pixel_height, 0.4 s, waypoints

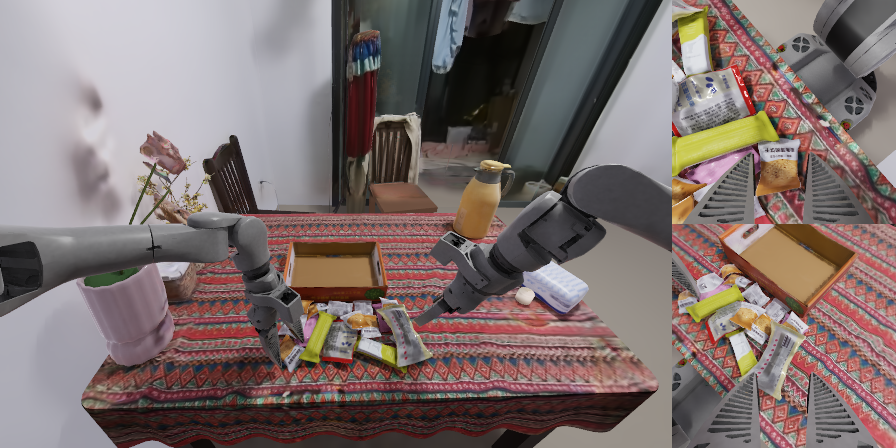R 219 526 403, -25 93 28, 74 0 67, 68. L -115 641 376, 20 97 -15, -60 0 -80, 68. Base. Camera 677, 0 57 82, 100 0 0

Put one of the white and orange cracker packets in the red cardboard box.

R429311152500500500499 L285358023500500500499 B500500500
